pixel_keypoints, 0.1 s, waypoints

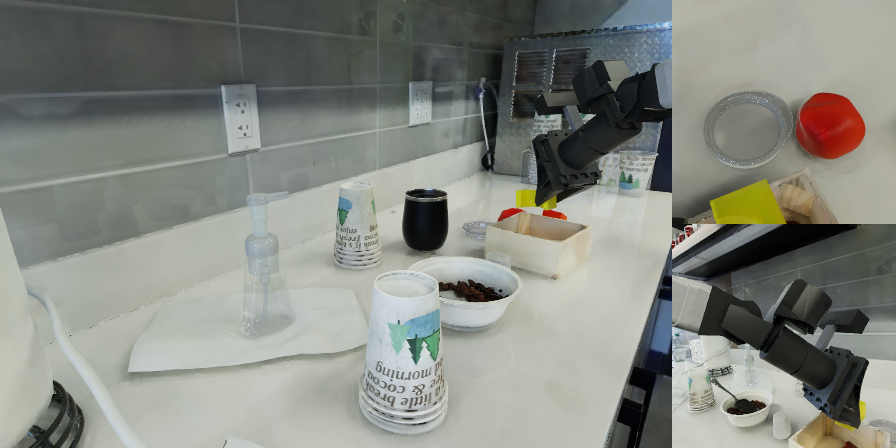R 381 -43 766, -19 34 92, 96 -11 24, 28. Camera 315, -3 -95 -31

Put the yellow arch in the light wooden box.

R755465526703508525715506517
